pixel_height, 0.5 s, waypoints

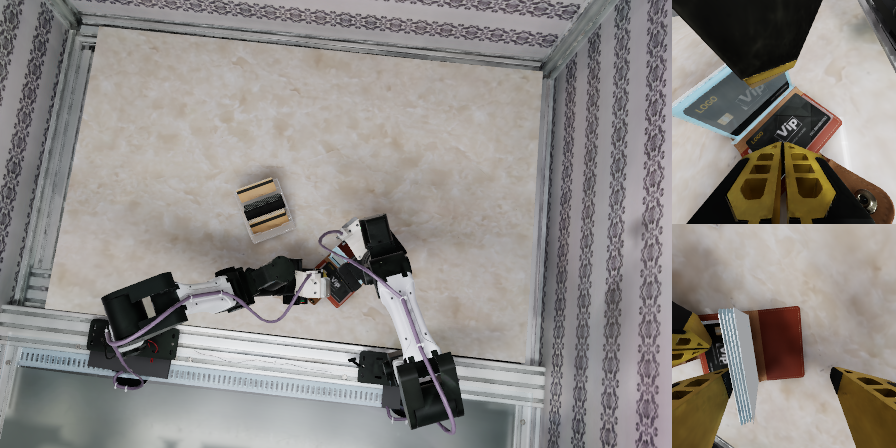R 64 1393 175, -17 96 21, 78 -1 63, 93. L -34 1432 129, 78 61 9, 0 15 -99, 0. Camera 1451, 0 98 18, 100 0 0

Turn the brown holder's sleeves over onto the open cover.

R363257068501501503500 L320282013499500503500
